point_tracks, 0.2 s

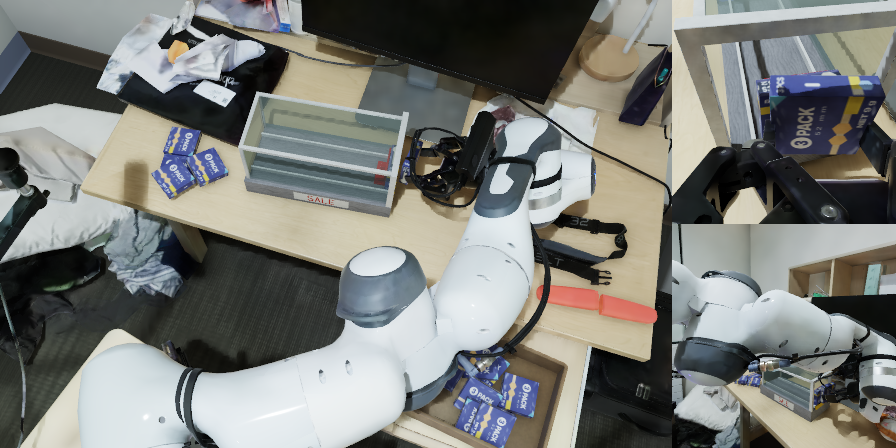R 163 -120 1186, -79 -12 60, 41 -83 38, 64. Camera 1122, 0 -43 -90
0: (470.0, 169.1, 1.114)
1: (408.0, 181.8, 1.170)
2: (422.7, 149.4, 1.202)

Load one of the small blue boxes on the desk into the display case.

0: (470.1, 170.4, 1.116)
1: (408.7, 183.7, 1.174)
2: (423.5, 152.1, 1.207)
